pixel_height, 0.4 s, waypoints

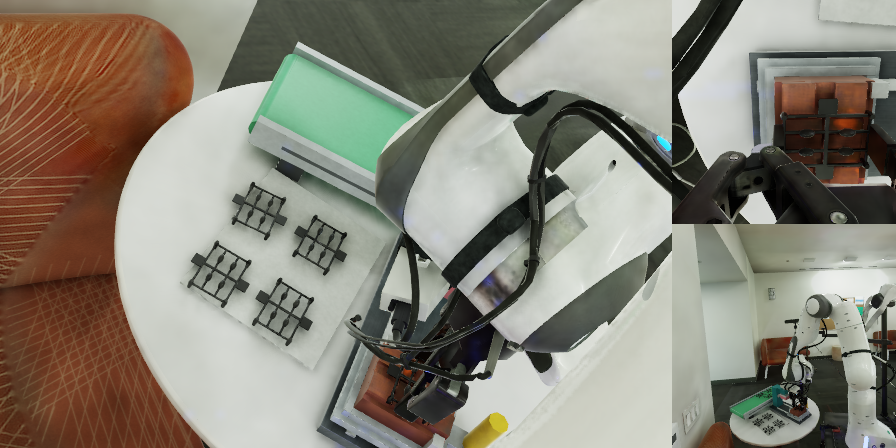R 358 636 437, -3 100 3, 34 -2 94, 62. Camera 702, 30 69 66, 92 -40 0

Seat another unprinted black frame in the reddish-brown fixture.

R417385064500499499459
